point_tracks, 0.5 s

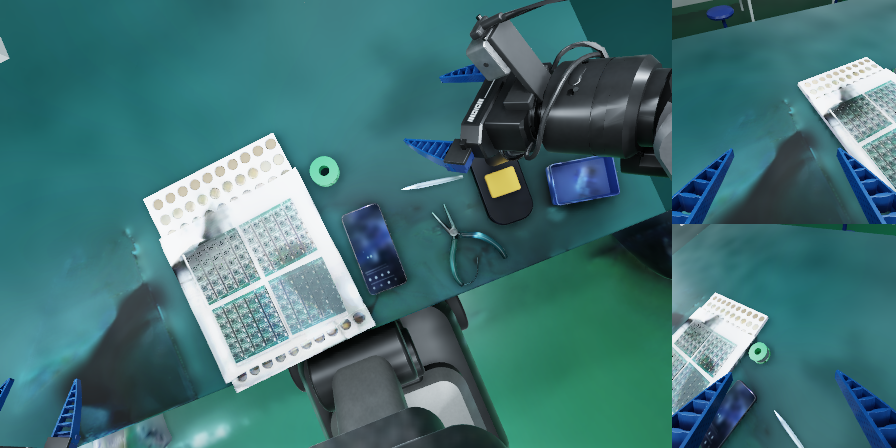R 126 -149 503, -66 -21 72, 49 -85 20, 101. L -435 243 565, 3 -81 58, 100 -2 -7, 101. Camera 741, -8 -1 -100
0: (524.5, 110.8, 0.416)
1: (411.3, 148.1, 0.491)
2: (451.9, 75.3, 0.515)
10: (-3.1, 487.0, 0.495)
11: (80.3, 389.1, 0.561)
12: (3.0, 387.9, 0.569)

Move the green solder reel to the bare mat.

0: (419.6, 131.2, 0.497)
1: (348.5, 178.8, 0.583)
2: (372.0, 109.4, 0.605)
